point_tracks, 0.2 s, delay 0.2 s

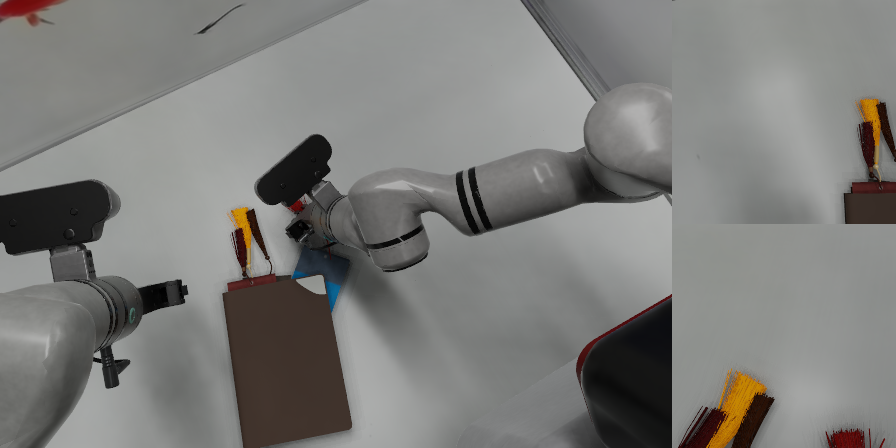R -46 -16 830, -31 -6 95, 72 -67 19, 9. L -201 78 619, -4 4 100, 98 -18 5, 21. Camera 806, 0 -28 -96
0: (328.4, 217.0, 0.716)
1: (297.4, 219.9, 0.827)
2: (311.6, 206.8, 0.832)
10: (115.7, 306.4, 0.499)
11: (172.4, 291.3, 0.620)
12: (134.9, 298.3, 0.618)

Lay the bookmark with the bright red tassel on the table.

0: (357.1, 209.8, 0.713)
1: (327.7, 206.9, 0.827)
2: (338.8, 199.5, 0.830)
10: (115.6, 306.3, 0.499)
11: (172.5, 291.2, 0.620)
12: (134.5, 298.3, 0.618)
